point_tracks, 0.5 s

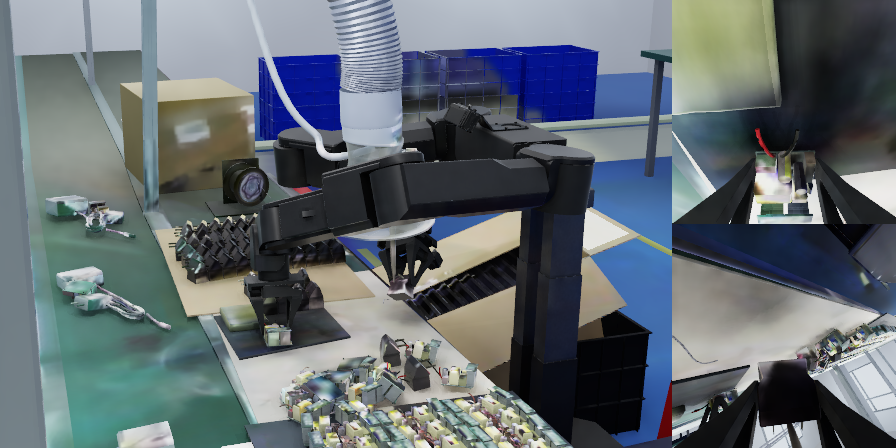R 129 111 1894, -11 87 -48, 77 -24 -60, 41. L -109 186 1804, 2 99 15, 98 -6 21, 44. Camera 728, 0 -96 -29
0: (408.5, 227.3, 1.952)
1: (391.0, 285.7, 1.912)
2: (417.0, 279.2, 1.876)
10: (273.4, 261.6, 1.786)
11: (293.2, 325.5, 1.811)
12: (257.9, 328.3, 1.797)

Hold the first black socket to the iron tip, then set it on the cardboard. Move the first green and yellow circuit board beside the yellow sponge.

0: (408.6, 227.5, 1.951)
1: (393.5, 285.3, 1.908)
2: (414.6, 280.1, 1.878)
10: (272.1, 260.3, 1.793)
11: (287.3, 324.6, 1.815)
12: (260.6, 326.5, 1.805)
